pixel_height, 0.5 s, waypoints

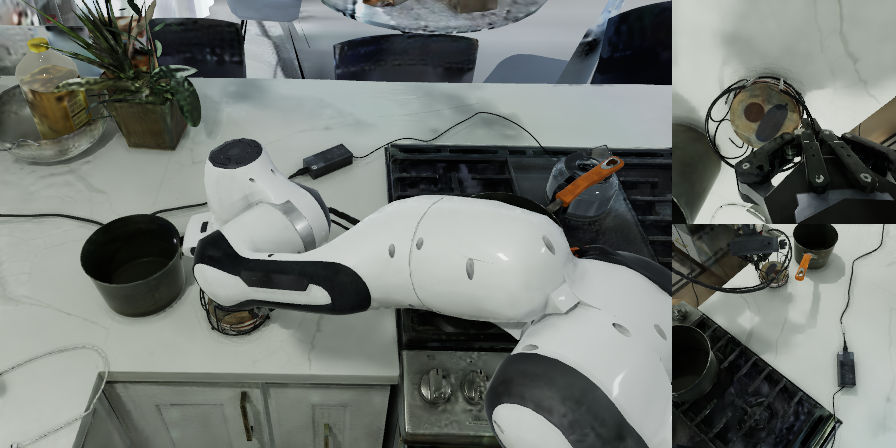R -135 789 587, -2 100 4, 68 4 -73, 5. Camera 855, 0 71 71, 100 0 0

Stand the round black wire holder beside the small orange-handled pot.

R254311060502500502495
